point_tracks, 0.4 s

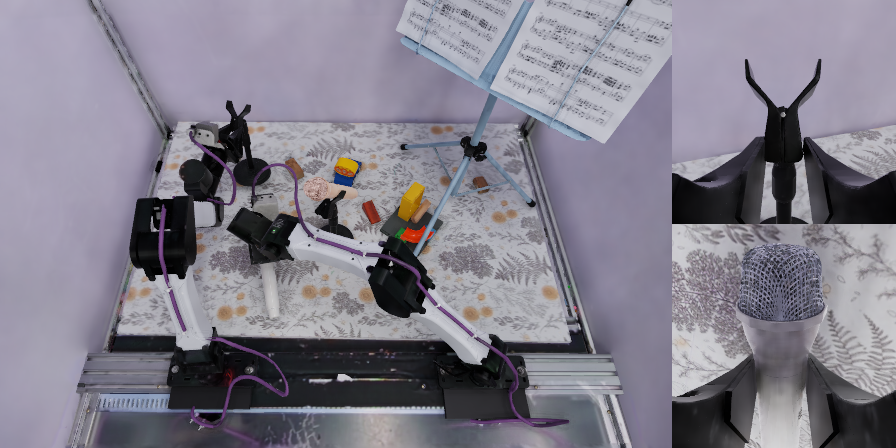R -178 75 1029, -26 -1 96, 96 -14 26, 35. L -260 -243 1033, 27 -94 22, 96 23 -17, 28. Camera 989, -1 -50 -87
0: (270.7, 257.7, 0.913)
1: (254.8, 255.2, 1.022)
2: (276.3, 251.9, 1.036)
10: (218.1, 171.5, 1.006)
11: (242.4, 130.5, 1.029)
12: (225.1, 126.9, 1.037)

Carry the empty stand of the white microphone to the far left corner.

0: (274.1, 260.3, 0.945)
1: (267.9, 256.2, 1.061)
2: (275.6, 255.2, 1.064)
10: (219.6, 175.1, 1.027)
11: (237.2, 133.8, 1.055)
12: (230.1, 132.6, 1.059)
